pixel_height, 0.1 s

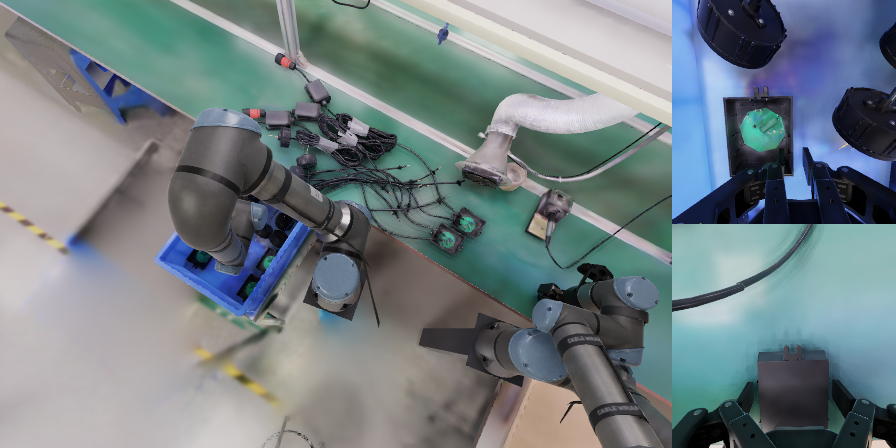R 665 1059 72, 0 100 -1, 84 -1 -54, 87. L -363 1206 348, 0 100 1, 85 0 -52, 24. Camera 1239, 0 96 30, 100 0 0

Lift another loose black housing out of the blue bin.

R553303181500500500501 L240230032500500500499
